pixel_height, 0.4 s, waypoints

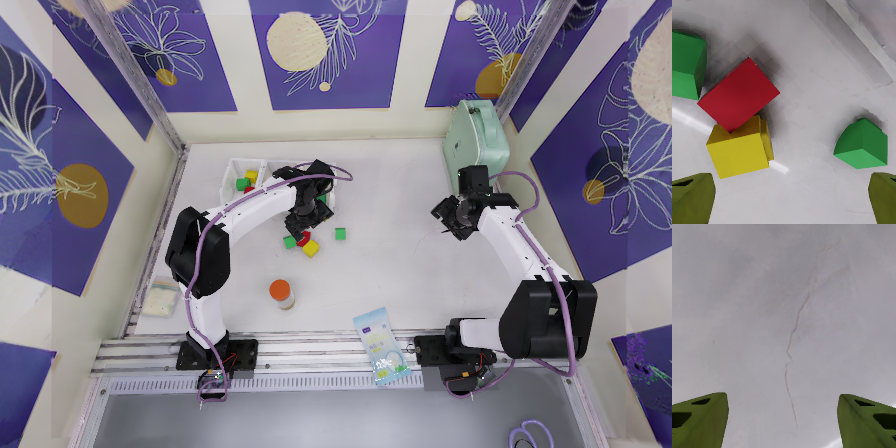R 298 728 434, 0 91 41, 70 29 -65, 50. L -77 760 437, 8 99 13, 78 -14 61, 71. Camera 853, -1 86 51, 100 1 0

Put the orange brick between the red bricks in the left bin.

R446222124500500500501 L309235091485485506501
